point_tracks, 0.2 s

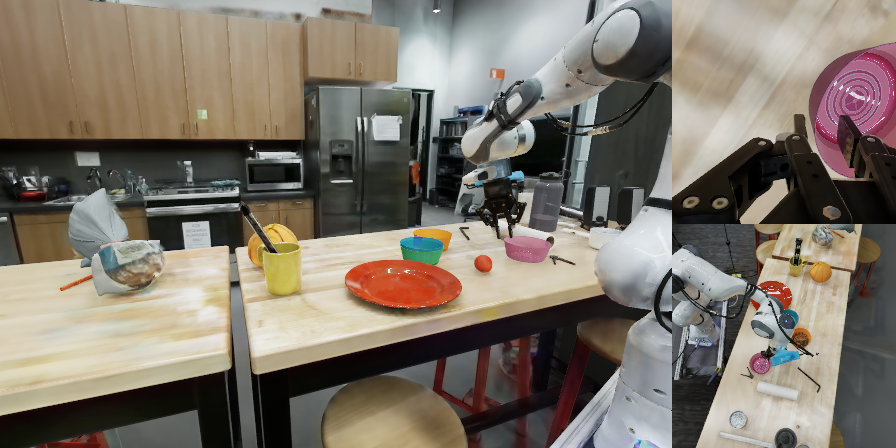R 499 30 963, 20 98 9, 78 -11 -62, 29. Camera 330, -1 -97 -24
0: (498.2, 194.3, 0.953)
1: (495.8, 234.9, 0.978)
2: (513.9, 233.5, 0.948)

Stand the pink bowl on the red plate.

0: (498.5, 198.9, 0.958)
1: (496.0, 239.1, 0.984)
2: (513.7, 238.0, 0.953)
